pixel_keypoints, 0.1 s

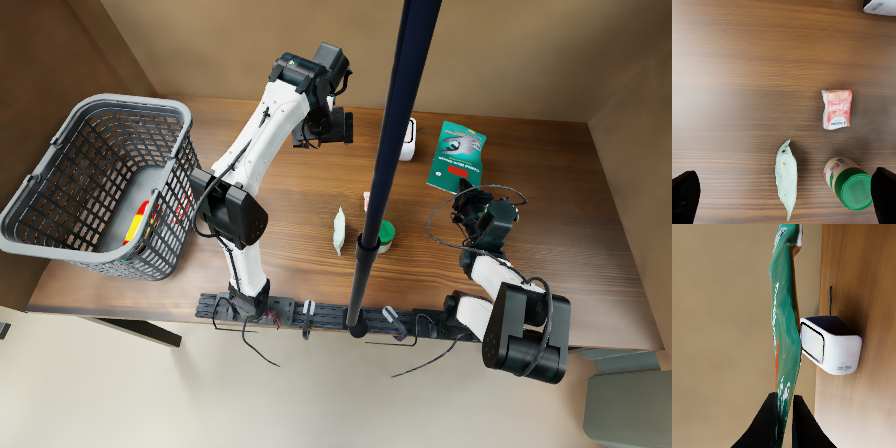R 329 -102 861, -3 -79 62, -8 62 78, 9. L -22 -192 777, 13 18 97, 99 -3 -13, 87. Camera 881, 2 -47 -88

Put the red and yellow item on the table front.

R639495500627437504625445496 L458334446497368454448370457
